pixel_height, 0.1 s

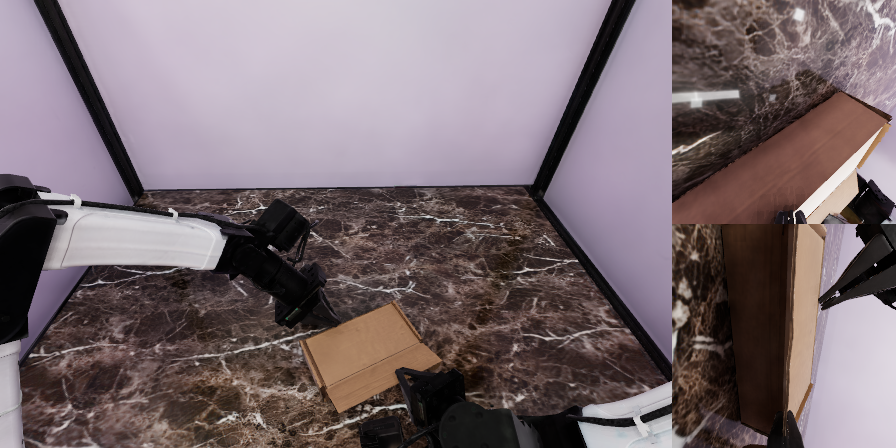R 96 513 249, -47 39 79, -17 -92 35, 1. L -11 519 351, 68 72 -13, 71 -62 32, 0. Camera 580, -1 65 76, 100 1 0

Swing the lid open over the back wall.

R403374071498500499499 L332323056498499503500
